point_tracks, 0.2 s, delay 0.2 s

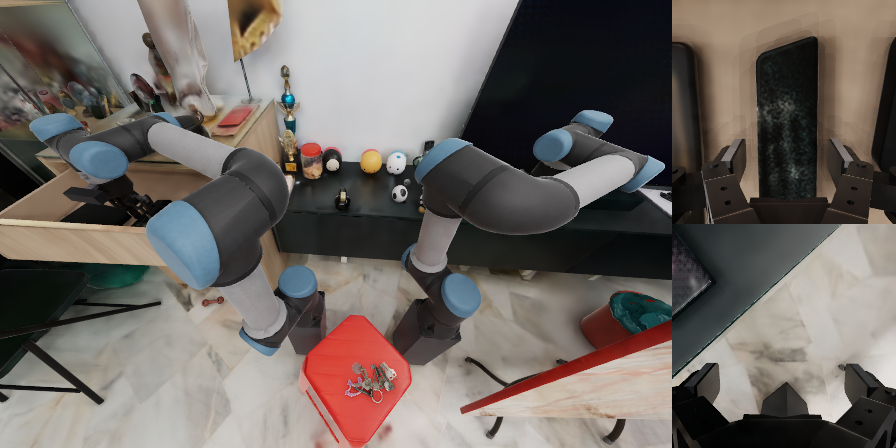R 687 -87 804, 0 66 75, 70 54 -47, 85. L -606 -27 696, 0 64 77, -98 -14 12, 56. Camera 1277, 1 -68 -73
0: (547.7, 172.8, 0.714)
1: (508.6, 193.5, 0.829)
2: (540.4, 207.5, 0.779)
10: (115.5, 186.2, 0.605)
11: (134.0, 213.9, 0.701)
12: (155.2, 217.2, 0.692)

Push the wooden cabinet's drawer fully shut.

0: (547.7, 172.7, 0.714)
1: (508.6, 193.5, 0.829)
2: (540.4, 207.4, 0.779)
10: (112.3, 182.7, 0.596)
11: (131.6, 211.3, 0.692)
12: (152.9, 214.5, 0.684)
